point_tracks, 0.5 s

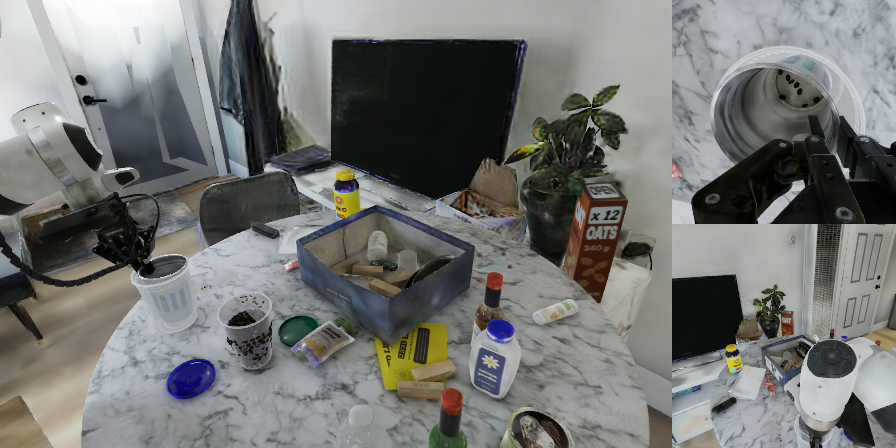R -399 94 809, 33 83 45, -94 29 15, 15. Camera 579, -7 -88 -47
0: (110.9, 221.1, 0.755)
1: (152.1, 266.7, 0.806)
2: (137.4, 271.4, 0.811)

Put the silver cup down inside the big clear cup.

0: (104.4, 196.9, 0.729)
1: (144.8, 247.0, 0.781)
2: (127.5, 251.3, 0.786)
